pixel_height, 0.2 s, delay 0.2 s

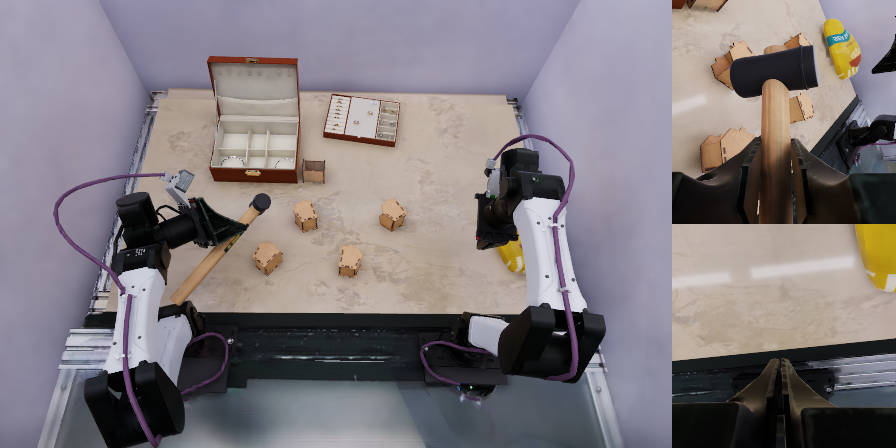R 326 802 382, 2 97 24, 99 1 -12, 2. L -195 785 410, 77 26 58, 56 -72 -41, 23. Camera 960, 2 88 47, 100 -2 0

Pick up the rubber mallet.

R482242158500500500499 L238225179502503498477
